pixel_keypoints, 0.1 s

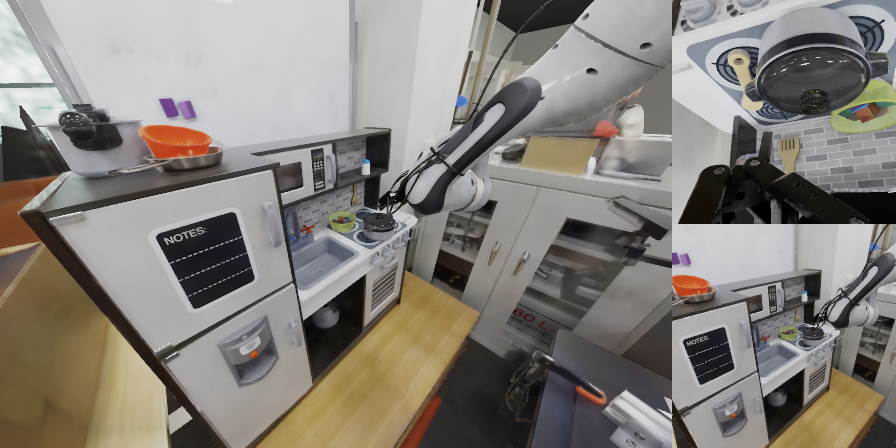R 190 -63 737, -28 35 89, -90 22 -37, 89. Camera 459, -4 -87 -48

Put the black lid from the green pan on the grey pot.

R579444477571467483543477477
